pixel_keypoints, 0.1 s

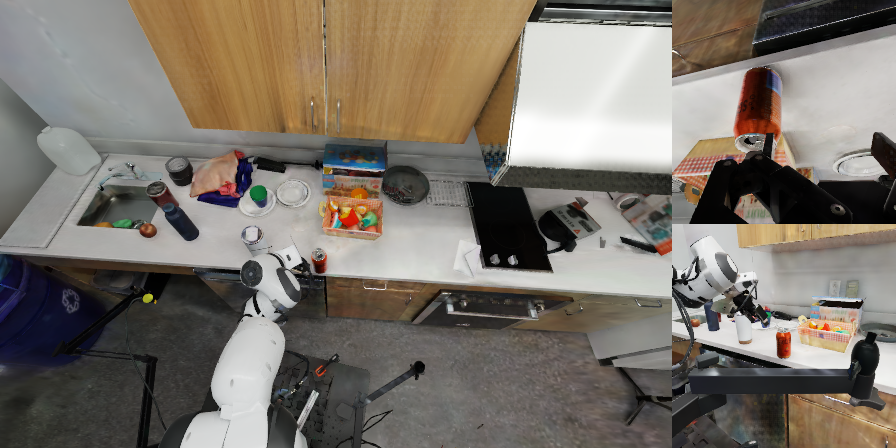R -157 136 1083, 19 2 98, -94 -28 19, 88. Camera 1340, 1 -53 -85

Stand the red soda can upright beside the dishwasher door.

R459561486482561490455550487
